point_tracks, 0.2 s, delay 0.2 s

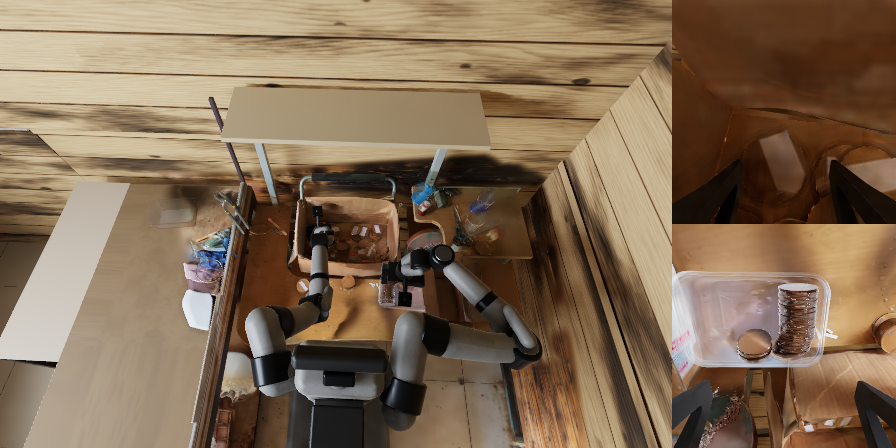R 214 196 1181, -1 49 87, -100 -9 3, 89. L -73 16 1516, -6 -20 98, 100 -9 4, 54. Camera 1373, -1 -48 -88
0: (406.1, 268.6, 1.076)
1: (415.7, 283.5, 1.179)
2: (383.2, 280.6, 1.182)
10: (319.4, 234.1, 1.399)
11: (327.7, 227.0, 1.518)
12: (310.6, 228.5, 1.515)

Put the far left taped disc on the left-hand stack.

10: (318.7, 234.4, 1.401)
11: (327.0, 227.2, 1.520)
12: (309.6, 228.9, 1.517)
